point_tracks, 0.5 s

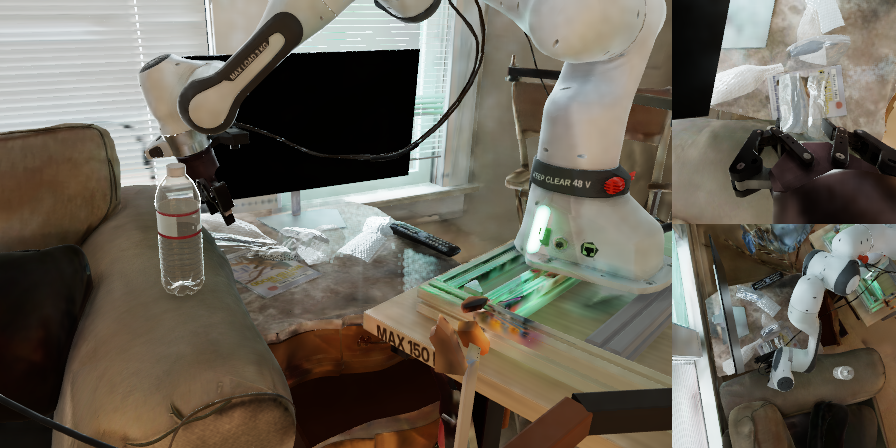R -245 -16 1179, 25 81 53, 59 30 -75, 75. Camera 781, 0 -93 -36
0: (201.2, 168.7, 1.116)
1: (213.1, 210.5, 1.215)
2: (232.2, 223.5, 1.144)

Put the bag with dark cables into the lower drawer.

0: (200.5, 167.3, 1.121)
1: (212.6, 209.8, 1.218)
2: (231.6, 221.9, 1.147)
